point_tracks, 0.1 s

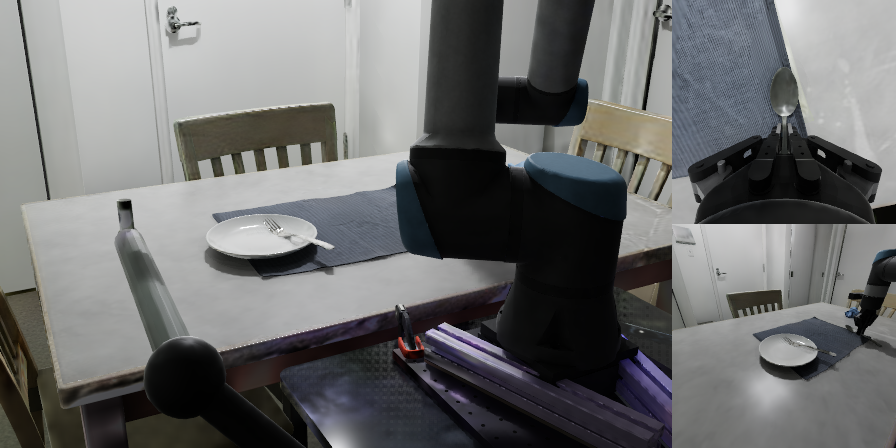R 228 -7 1339, 0 93 36, 99 -6 15, 6. Camera 504, 0 -93 -36
0: (462.8, 158.0, 1.296)
1: (451.7, 220.6, 1.337)
2: (465.4, 219.8, 1.341)

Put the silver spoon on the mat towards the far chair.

0: (458.3, 134.9, 1.291)
1: (448.9, 198.4, 1.333)
2: (459.4, 197.7, 1.336)
